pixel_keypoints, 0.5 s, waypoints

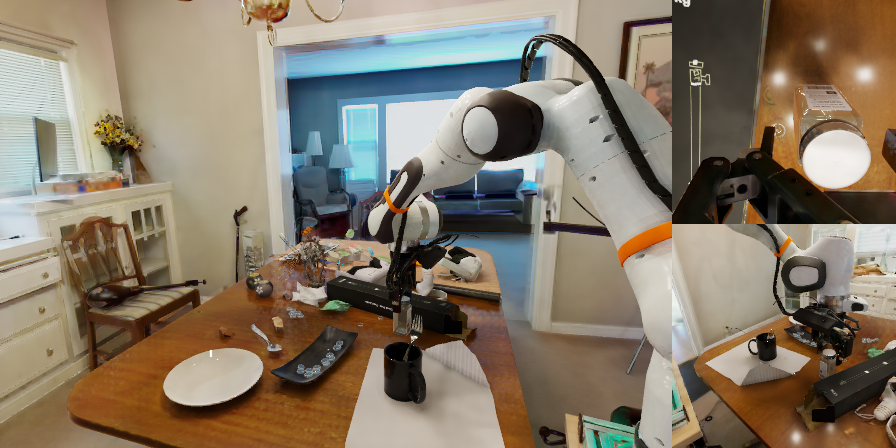R 192 236 1069, 3 98 20, -52 19 -83, 78. Camera 535, -2 -98 -20

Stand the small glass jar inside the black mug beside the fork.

R567562499572613495561630502
